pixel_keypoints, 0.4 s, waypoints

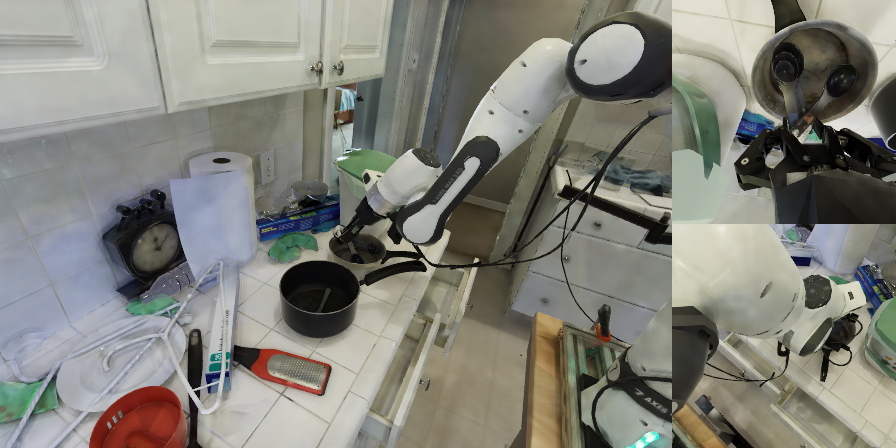R 23 33 940, -51 52 69, -41 56 -72, 46. Camera 585, 7 -86 -51

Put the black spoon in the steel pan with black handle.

R528489512506517496502525527
